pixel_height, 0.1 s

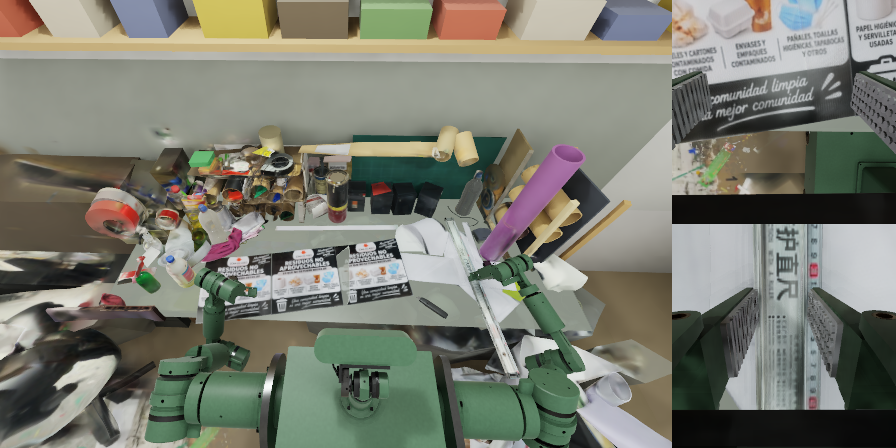R 602 1166 610, -3 94 33, 100 0 8, 34. L -375 1080 495, 3 96 28, 100 -2 -1, 85. Camera 1190, -1 79 62, 100 1 0

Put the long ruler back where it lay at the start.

R476278024500500500487
